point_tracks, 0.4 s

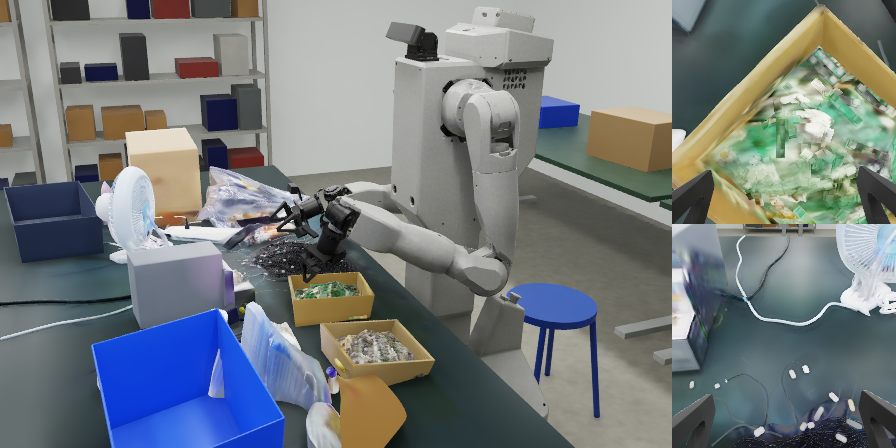R -189 -1 2140, -90 40 -19, -34 -33 88, 89. L -55 138 1879, -31 78 54, 61 -28 74, 89. Camera 892, 0 -94 -34
0: (310.6, 208.7, 2.163)
1: (281.0, 229.4, 2.092)
2: (272.2, 218.0, 2.188)
10: (329.6, 240.3, 1.814)
11: (328.5, 266.9, 1.920)
12: (303.9, 279.8, 1.839)

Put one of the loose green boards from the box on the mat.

0: (310.4, 208.3, 2.161)
1: (280.8, 228.9, 2.090)
2: (272.0, 217.6, 2.186)
10: (324.8, 243.3, 1.827)
11: (318.9, 274.3, 1.909)
12: (306.8, 280.3, 1.869)
